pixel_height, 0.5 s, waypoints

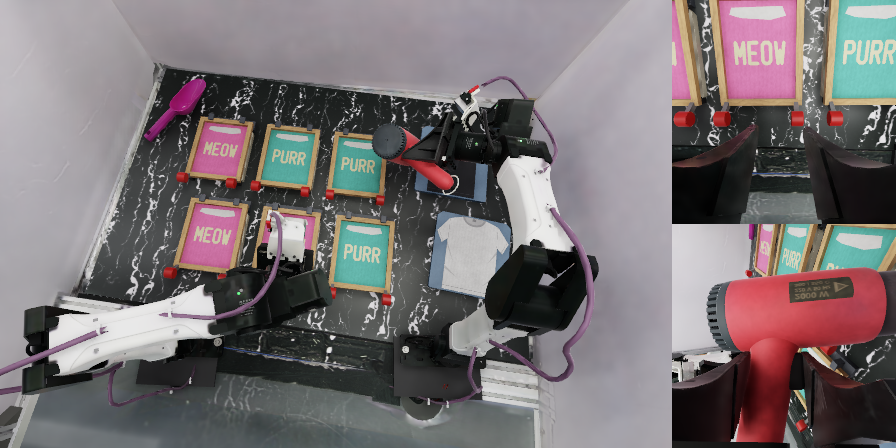R 175 649 361, -83 41 39, 50 85 16, 54. L -88 684 111, 7 79 61, 99 1 -12, 47. Camera 856, 1 95 30, 100 -1 0

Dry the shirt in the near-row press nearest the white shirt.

R411147214506497502481 L283271176500500500501
